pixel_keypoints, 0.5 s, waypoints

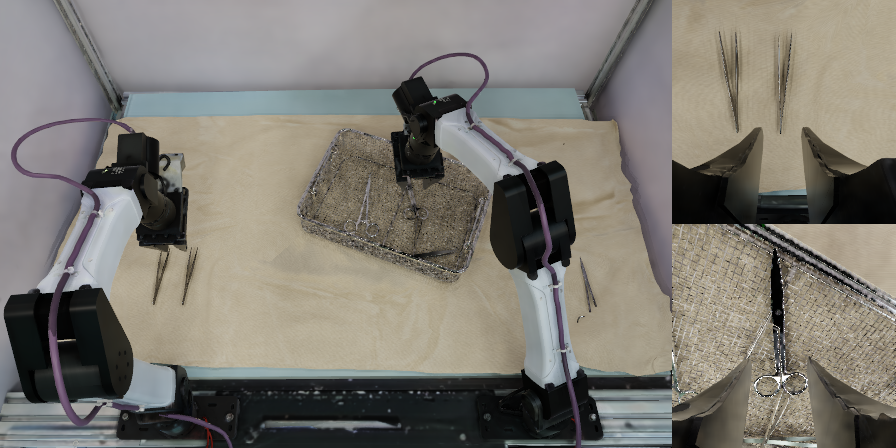R 160 -85 1073, -2 21 98, 99 -9 4, 41. L -291 34 940, 1 20 98, 100 -2 0, 27. Camera 934, -1 -52 -86

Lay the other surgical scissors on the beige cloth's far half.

R586425524560453521591448522 L316510501355528501326529501
